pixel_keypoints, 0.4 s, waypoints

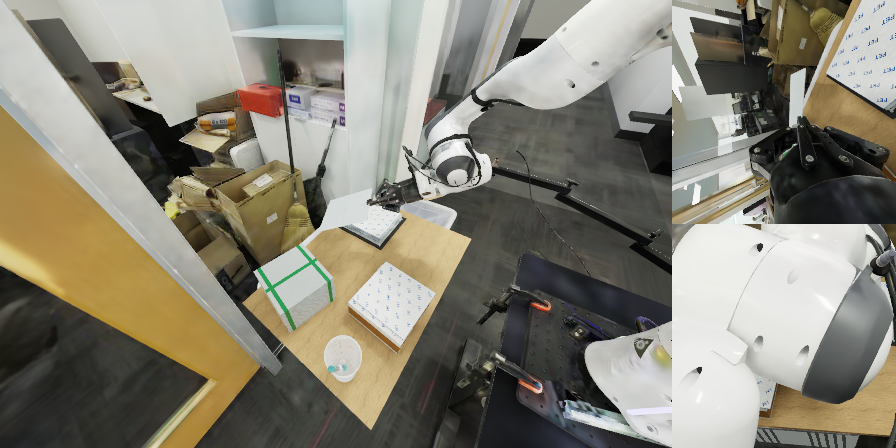R 118 -73 786, -84 22 49, 49 70 52, 4. Camera 753, -5 -71 -70

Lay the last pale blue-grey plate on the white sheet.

R584467574554465605555470596
